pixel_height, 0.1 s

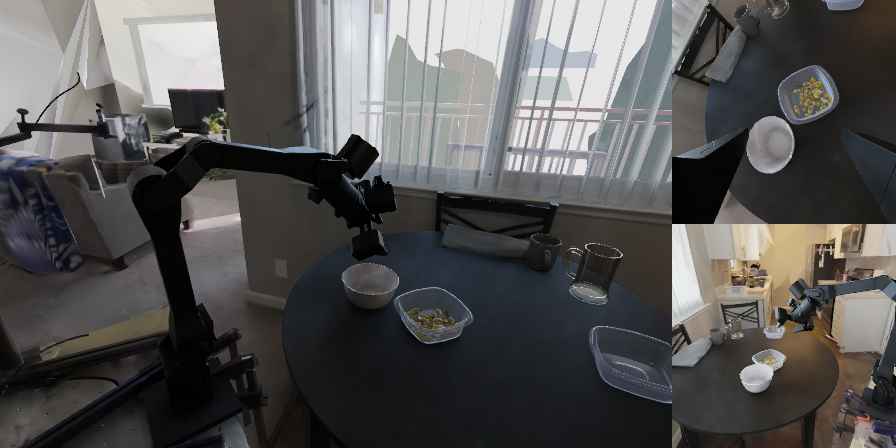R 98 328 678, 58 73 35, 4 41 -91, 86. Camera 617, 0 41 91, 100 0 0

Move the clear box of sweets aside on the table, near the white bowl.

R388249251512522513500
